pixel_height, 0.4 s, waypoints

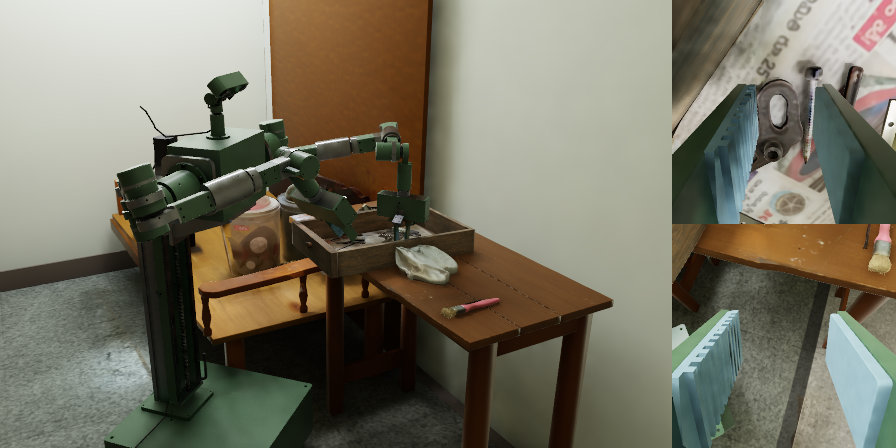R 24 568 1496, 47 77 44, 69 0 -73, 39. L 202 747 1890, -1 100 1, -90 -1 44, 25. Camera 804, 0 34 94, 100 0 0

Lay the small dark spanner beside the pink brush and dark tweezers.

R346233236500498500499 L401234082500500499495
